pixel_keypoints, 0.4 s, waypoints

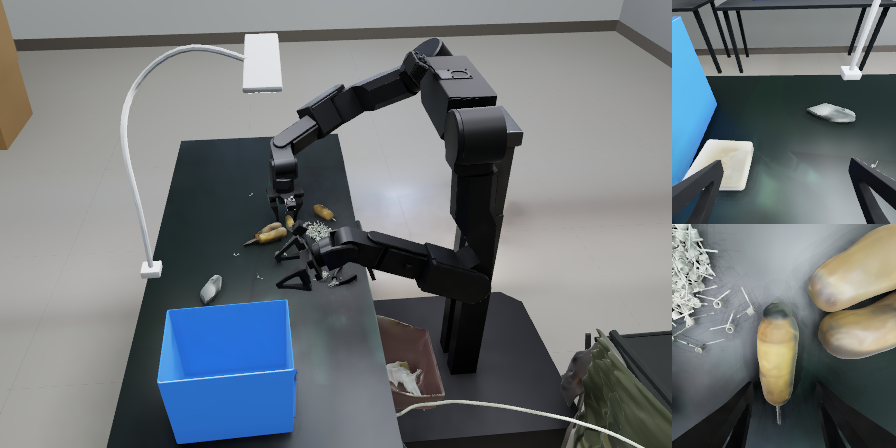R -149 -22 1878, 0 86 50, -97 13 -22, 49. L -129 108 1467, -92 37 13, -11 -56 82, 99. Camera 1056, 0 -83 -56

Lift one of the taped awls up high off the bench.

R449435499455488496446489501 L492543499444547499446595499
